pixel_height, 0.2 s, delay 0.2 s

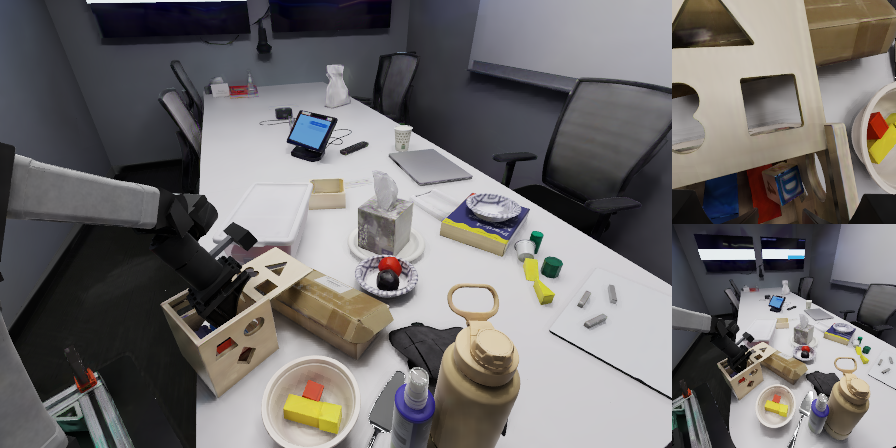R -218 464 411, 48 88 4, 56 -26 -79, 37. Camera 561, -2 52 85, 100 4 0

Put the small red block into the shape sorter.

R226287204508483507501
